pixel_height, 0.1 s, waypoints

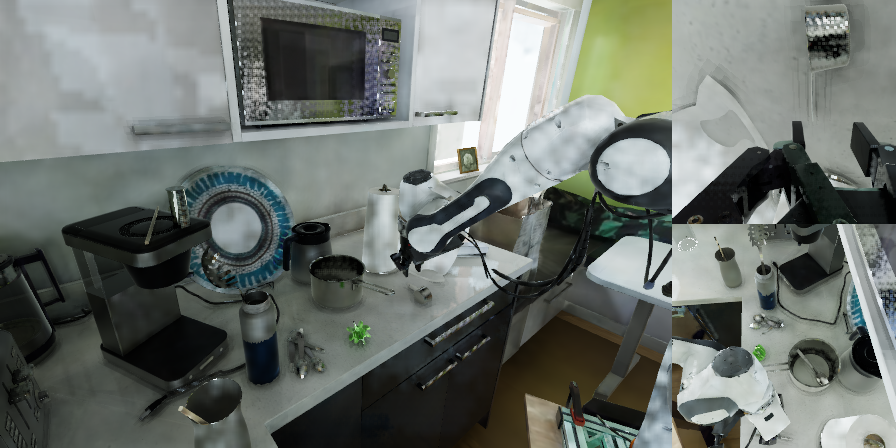R 232 499 887, 11 94 33, -92 22 -32, 40. Camera 586, 0 36 93, 100 1 0

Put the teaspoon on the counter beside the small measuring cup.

R402263117503514519501
